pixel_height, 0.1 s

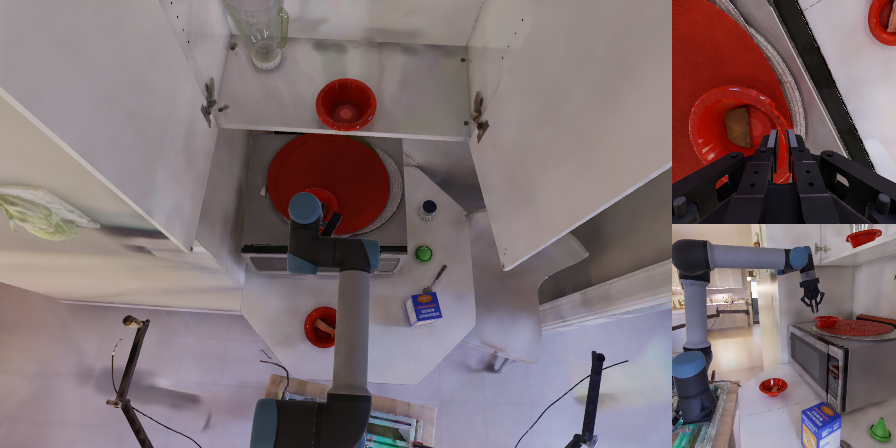R -71 1174 457, 1 97 23, -48 21 -85, 9. Camera 1596, 0 93 36, 100 0 0

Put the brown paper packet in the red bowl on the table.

R311205454501500501499
